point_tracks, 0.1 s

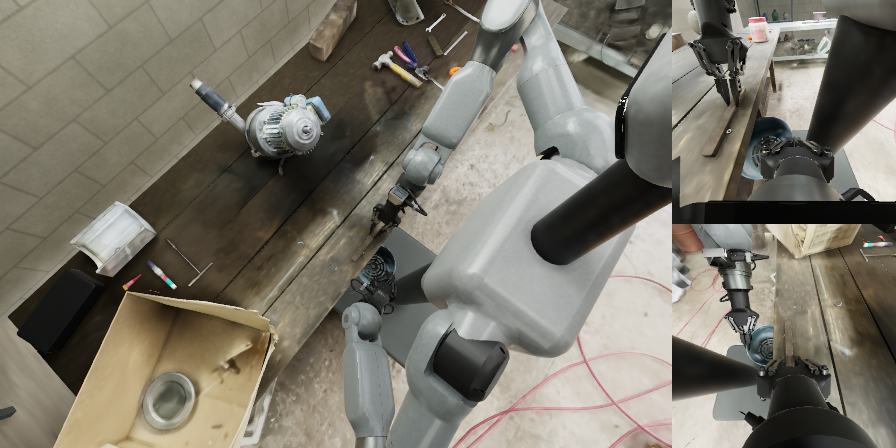R 124 36 969, -32 61 72, -78 -61 17, 18. L 195 173 1005, 45 -32 83, 77 61 -18, 5. Camera 956, 0 -29 -96
0: (389.6, 211.4, 0.882)
1: (377.9, 238.3, 0.966)
2: (368.7, 231.3, 0.972)
10: (381.4, 292.4, 0.905)
11: (395.6, 276.6, 1.003)
12: (389.7, 271.9, 1.007)

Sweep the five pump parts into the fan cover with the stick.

0: (394.7, 215.4, 0.879)
1: (380.6, 240.5, 0.964)
2: (375.7, 236.8, 0.967)
10: (381.4, 292.4, 0.906)
11: (395.0, 276.1, 1.003)
12: (390.3, 272.4, 1.007)
